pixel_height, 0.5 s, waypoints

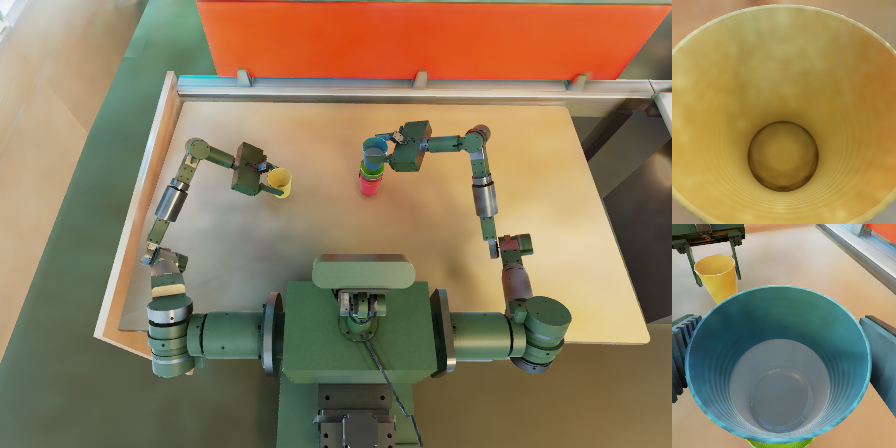R 125 964 757, -83 47 30, 35 1 94, 78. L -176 1100 725, 79 61 -2, -2 0 -100, 74. Camera 1197, 0 89 46, 100 -1 0

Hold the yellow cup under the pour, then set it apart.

R376149227501499500487 L271180099500497500486
